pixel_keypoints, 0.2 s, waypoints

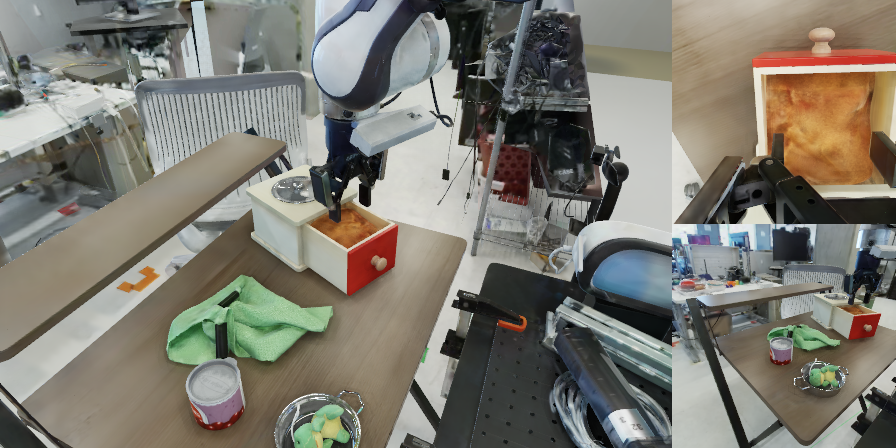R 24 -25 756, 3 83 56, -74 39 -55, 65. Camera 528, 0 -83 -56

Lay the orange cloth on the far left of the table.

R511376503528463505490492499
